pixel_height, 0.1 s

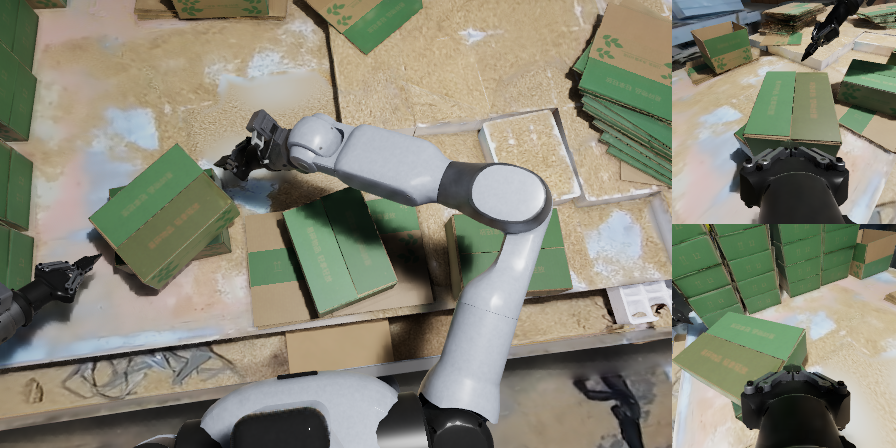R -258 989 424, -76 64 15, 30 14 94, 0. L -482 985 221, 42 64 64, 80 8 -60, 0. Camera 1208, 0 96 28, 100 0 0

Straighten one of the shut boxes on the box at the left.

R214164221499500501500 L100256222
